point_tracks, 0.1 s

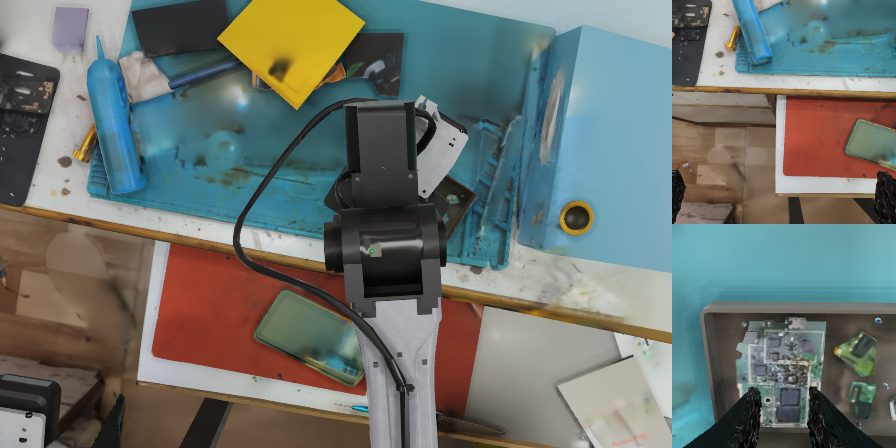R 54 -38 773, 9 -22 97, 85 53 4, 26. L -217 138 575, 9 -60 79, 98 17 2, 94. Camera 852, -2 14 -99
0: (385.5, 211.1, 0.656)
1: (369.5, 176.0, 0.772)
2: (406.6, 199.3, 0.774)
10: (-16.2, 548.4, 0.479)
11: (129.3, 414.4, 0.576)
12: (-16.1, 389.3, 0.574)

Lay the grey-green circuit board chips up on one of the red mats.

0: (384.5, 208.9, 0.658)
1: (368.3, 172.0, 0.773)
2: (405.6, 195.3, 0.775)
